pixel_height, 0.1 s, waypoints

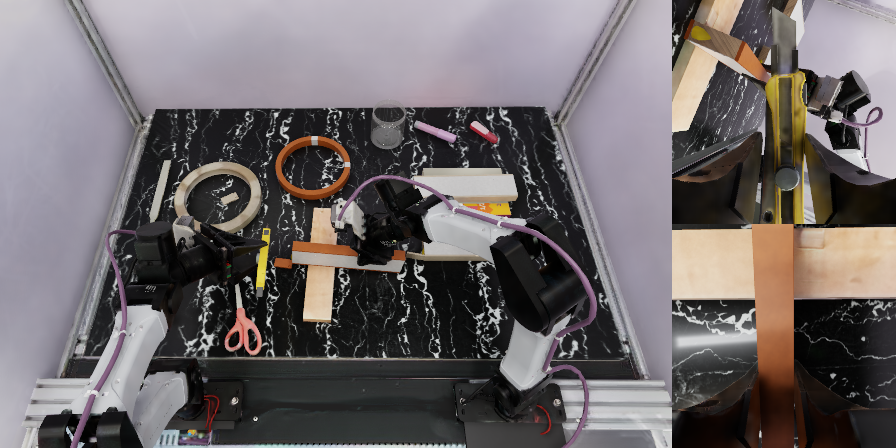R 37 894 466, -68 73 3, 6 1 100, 22. L -163 777 417, 67 40 63, 14 -90 41, 36. Camera 949, -1 85 52, 100 2 0

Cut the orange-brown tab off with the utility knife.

R360256054500500500478 L254261148504504522464
